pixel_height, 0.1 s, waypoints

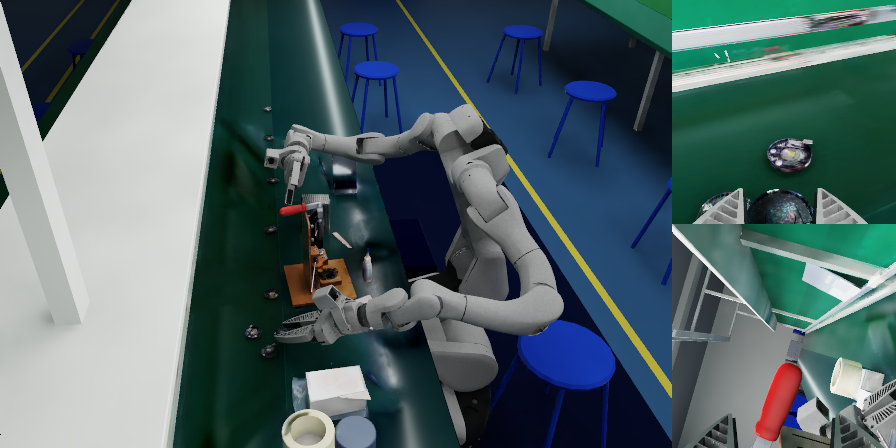R -126 911 1492, 0 -4 -100, -27 96 -4, 55. L -132 1132 1164, -82 49 28, 32 -1 95, 39. Camera 1184, 0 56 83, 100 0 0

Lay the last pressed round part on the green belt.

R291192273501500499501 L267332065499493501495
